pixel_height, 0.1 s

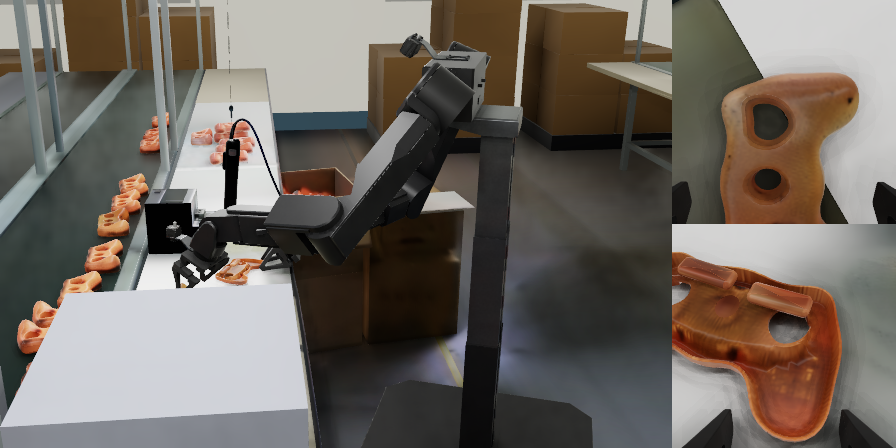R -181 784 1862, -81 58 -1, -1 0 100, 50. L -326 742 1638, -40 90 18, 41 0 91, 89. Base. Camera 797, 0 34 94, 100 0 0

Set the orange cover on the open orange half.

R264262015500500500499 L193284054500500500501 B500500500
